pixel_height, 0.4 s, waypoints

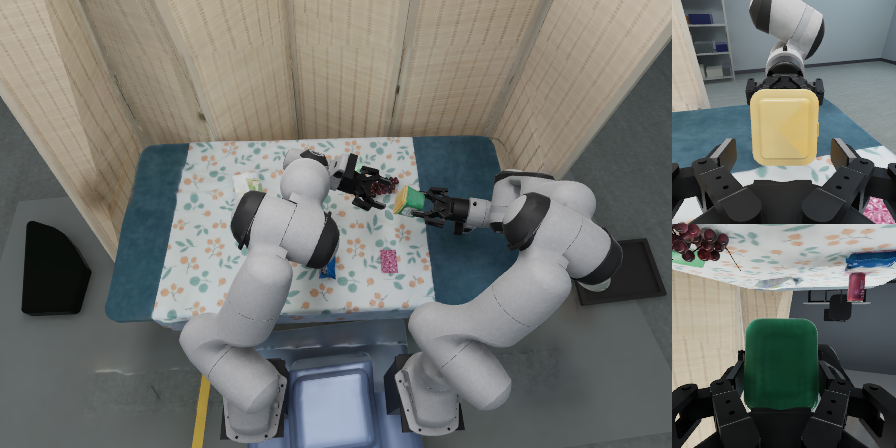R 265 1086 680, -97 7 22, -22 0 -97, 60. L 165 1071 704, 94 28 -21, -22 0 -98, 85. Camera 1264, 1 87 49, 100 -1 0

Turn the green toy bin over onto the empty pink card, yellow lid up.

R417204177500500500479 L406202174500500500501
